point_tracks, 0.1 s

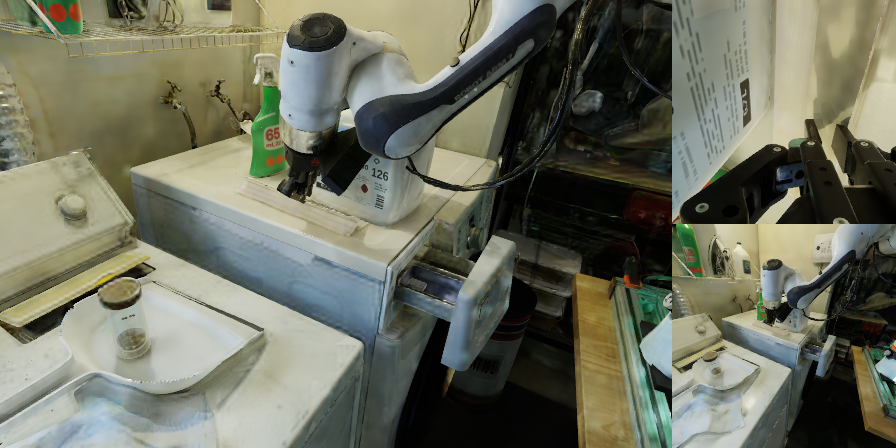R -61 -57 788, -11 50 86, -53 70 -48, 16. Camera 373, 5 -88 -47
0: (307.0, 152.2, 0.685)
1: (309.2, 187.2, 0.797)
2: (298.1, 200.1, 0.779)

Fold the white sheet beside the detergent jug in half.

0: (293.2, 156.0, 0.705)
1: (306.6, 173.7, 0.828)
2: (290.4, 199.2, 0.809)
